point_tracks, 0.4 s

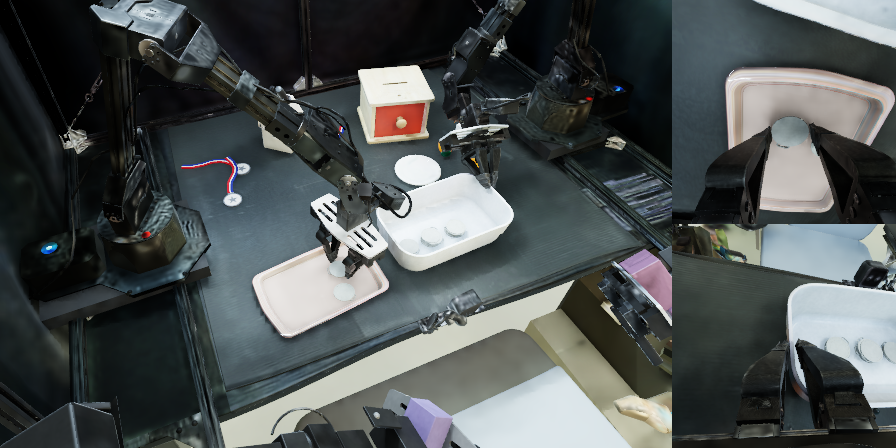R 298 -79 902, 28 94 -18, -88 17 -44, 5. L 8 74 836, -1 67 74, 64 57 -51, 36. Camera 680, 0 -68 -73
0: (469.1, 127.4, 0.923)
1: (494.1, 182.6, 0.907)
2: (484.5, 184.4, 0.896)
10: (342.3, 219.6, 0.747)
11: (350.9, 274.9, 0.821)
12: (330.7, 255.6, 0.850)

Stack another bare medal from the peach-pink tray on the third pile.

0: (469.0, 127.4, 0.923)
1: (493.2, 182.8, 0.906)
2: (485.2, 184.2, 0.897)
10: (358.6, 167.2, 0.679)
11: (364.2, 231.3, 0.755)
12: (347.8, 214.8, 0.780)
